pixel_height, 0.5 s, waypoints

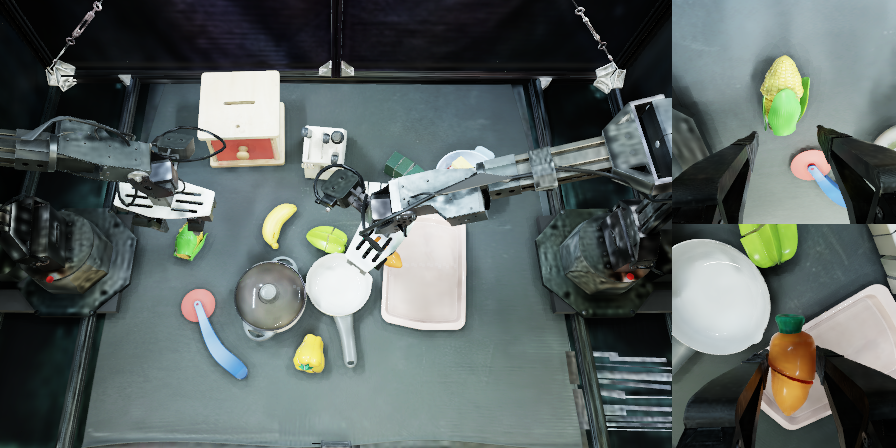R 77 800 301, -8 99 8, 62 -1 78, 33. L -262 814 342, 0 100 1, 99 0 -11, 47. Camera 900, 1 92 40, 100 -1 0

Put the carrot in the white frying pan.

R332272105500423505489 L181229086500500500499
